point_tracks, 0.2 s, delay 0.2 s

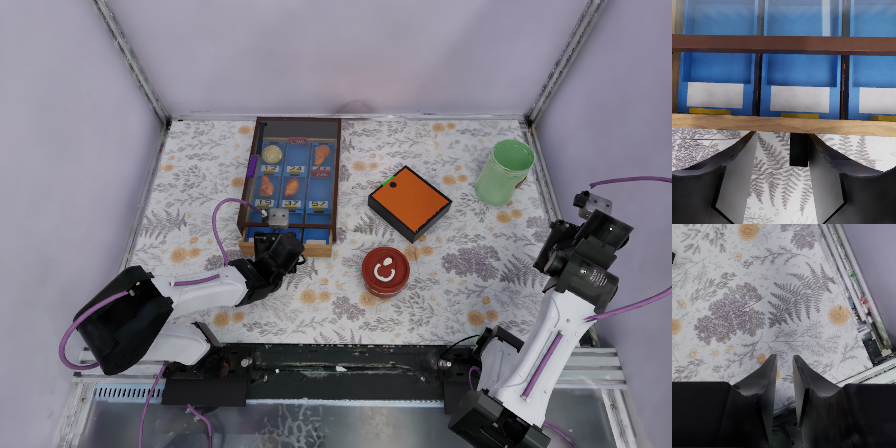R 427 67 814, 32 -21 92, 90 37 -23, 16. L -142 73 1014, -1 -39 92, 100 2 2, 44. Camera 966, -2 -49 -87
0: (560.3, 276.7, 0.703)
1: (539.9, 253.7, 0.818)
2: (558.0, 260.7, 0.809)
10: (273.0, 278.0, 0.904)
11: (292.1, 253.5, 1.015)
12: (266.4, 253.0, 1.014)

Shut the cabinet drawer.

0: (560.3, 276.8, 0.703)
1: (540.1, 253.9, 0.818)
2: (557.7, 260.7, 0.810)
10: (276.6, 263.6, 0.911)
11: (297.1, 239.5, 1.019)
12: (271.8, 238.9, 1.021)
